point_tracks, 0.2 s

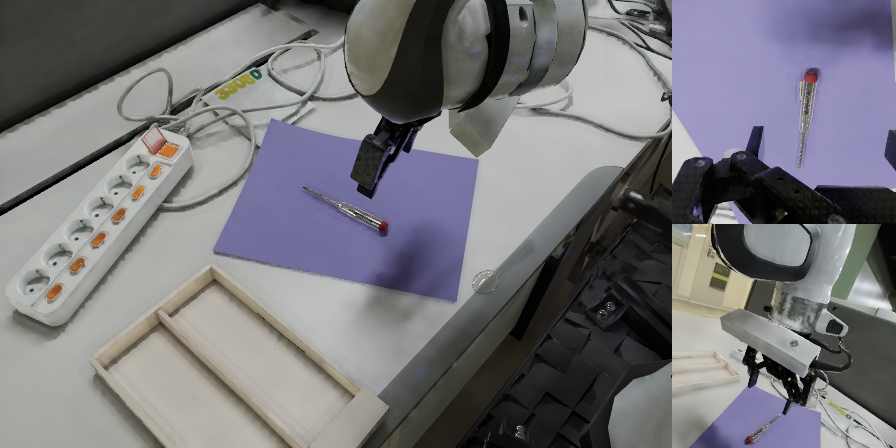R 59 -64 695, -14 56 81, -53 65 -54, 88. Camera 608, 0 -64 -77
0: (408.9, 97.5, 0.598)
1: (405.3, 145.2, 0.725)
2: (362.0, 199.1, 0.666)

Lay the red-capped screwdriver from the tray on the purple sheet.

done
